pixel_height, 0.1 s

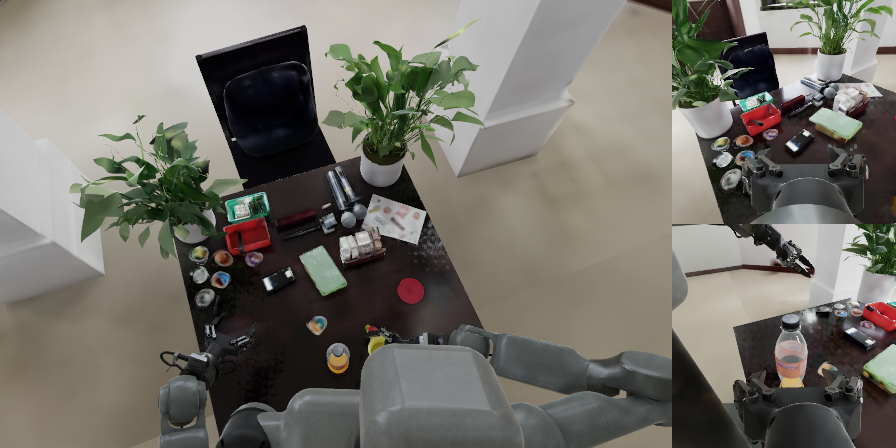R 62 1236 187, -82 57 2, 3 0 100, 89. L -274 1184 270, 23 60 77, 96 1 -29, 89. Camera 1423, -1 90 43, 100 1 0

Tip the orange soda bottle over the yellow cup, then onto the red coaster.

R359354182500500500500
